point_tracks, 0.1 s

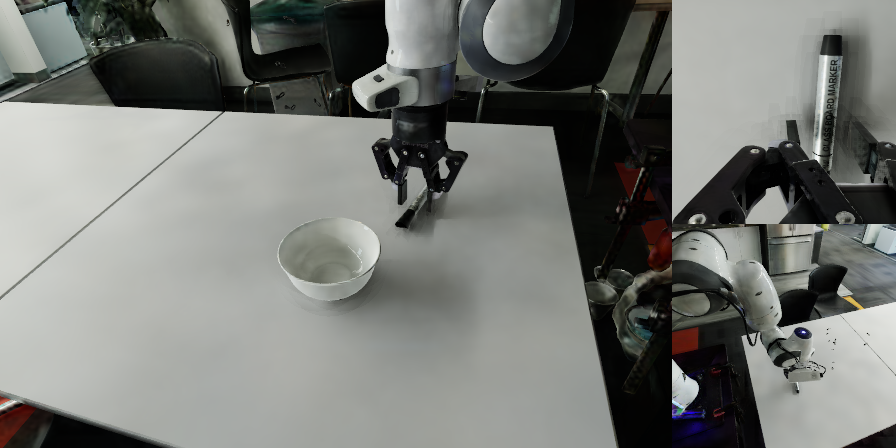R 127 -38 665, 9 79 61, 86 24 -45, 44. Camera 405, -8 -79 -61
0: (418.8, 129.2, 0.593)
1: (397.9, 195.6, 0.680)
2: (436.1, 204.4, 0.651)

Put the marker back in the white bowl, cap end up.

0: (418.3, 130.1, 0.593)
1: (397.1, 195.7, 0.681)
2: (435.3, 204.9, 0.653)
